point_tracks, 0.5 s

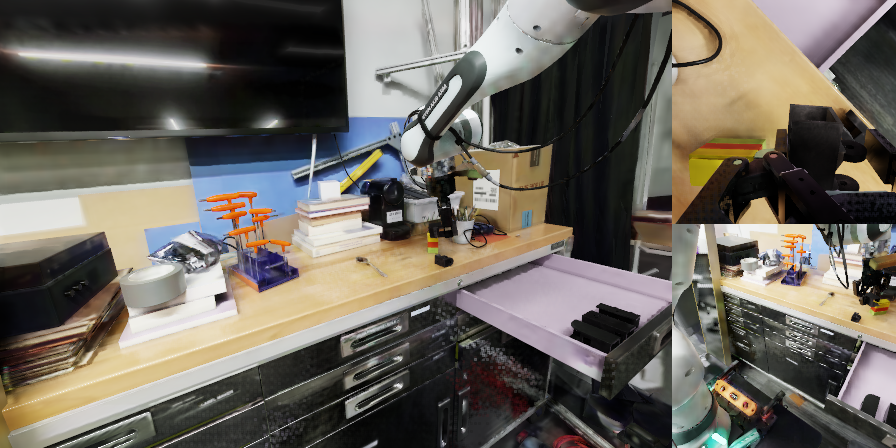R 323 19 779, 28 92 29, -30 37 -88, 56. Camera 657, -7 -97 -23
0: (441.4, 190.9, 0.744)
1: (447.6, 225.7, 0.812)
2: (449.3, 236.0, 0.745)

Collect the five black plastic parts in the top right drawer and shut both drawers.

0: (491.2, 190.5, 0.781)
1: (498.1, 226.9, 0.821)
2: (494.9, 231.4, 0.798)
